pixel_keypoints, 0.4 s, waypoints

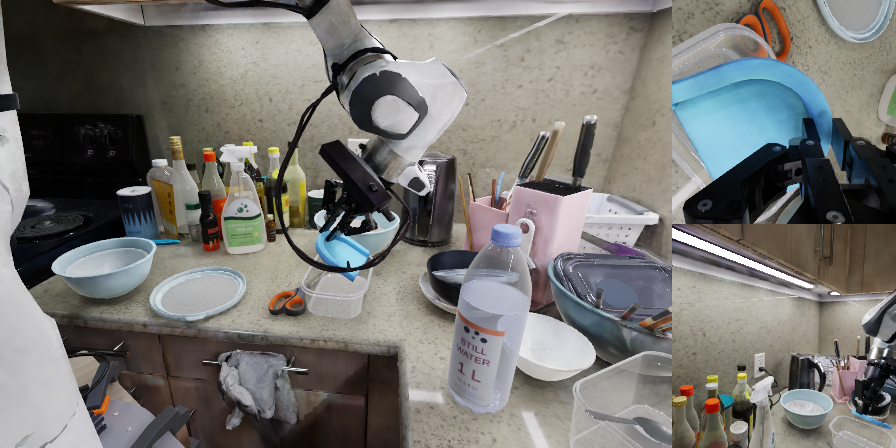R -13 15 679, -52 67 53, -61 -73 32, 16. Camera 400, 0 -93 -36

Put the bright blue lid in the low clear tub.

R527447539494518529487507519
